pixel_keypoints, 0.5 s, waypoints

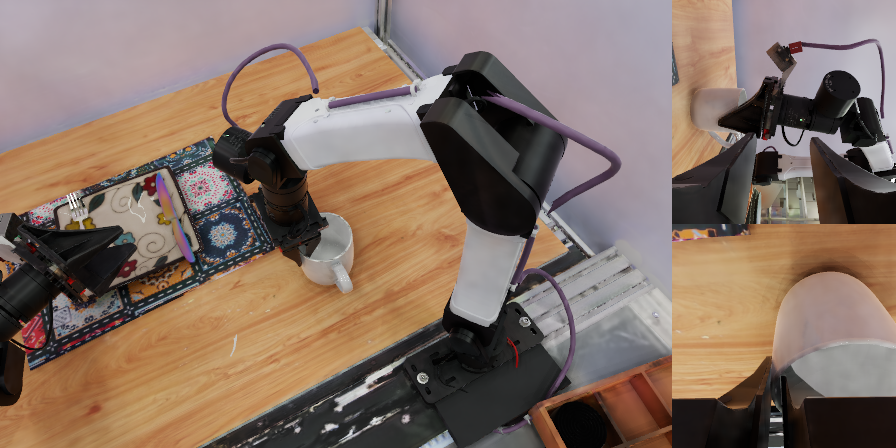R -55 46 759, -3 43 90, 90 -38 21, 7. L -290 22 665, 57 -69 45, -5 -57 -82, 42. Camera 721, -4 -56 -83

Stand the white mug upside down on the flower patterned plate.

R460453434457518444469510443 L207628500272503497292544502
